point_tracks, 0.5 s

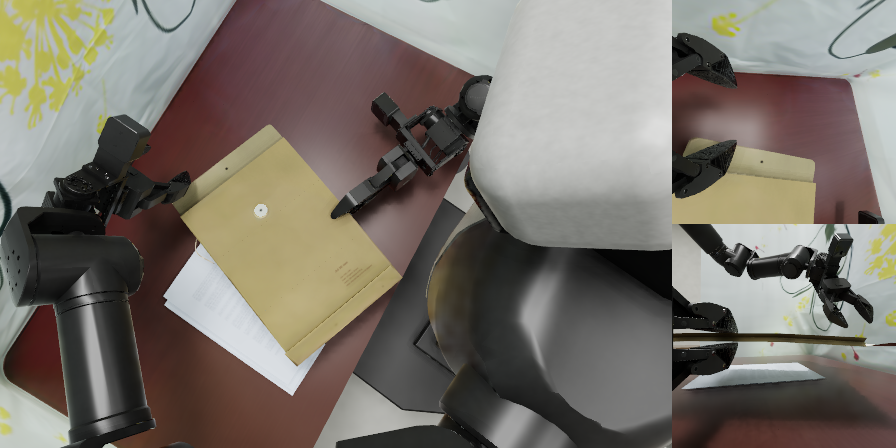R 2 -17 832, -79 60 -11, 0 18 98, 11. L -296 -110 811, 18 -40 90, 82 57 8, 71. Camera 920, 0 -18 -98
0: (389.1, 175.0, 0.846)
1: (337.0, 212.5, 0.817)
2: (336.9, 216.1, 0.848)
10: (126.6, 183.2, 0.704)
11: (188.9, 176.2, 0.815)
12: (145.0, 146.2, 0.808)

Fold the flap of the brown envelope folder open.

0: (383.8, 187.6, 0.836)
1: (333.2, 229.2, 0.811)
2: (333.4, 231.5, 0.830)
10: (130.1, 200.6, 0.696)
11: (186.4, 168.8, 0.797)
12: (134.0, 160.2, 0.794)
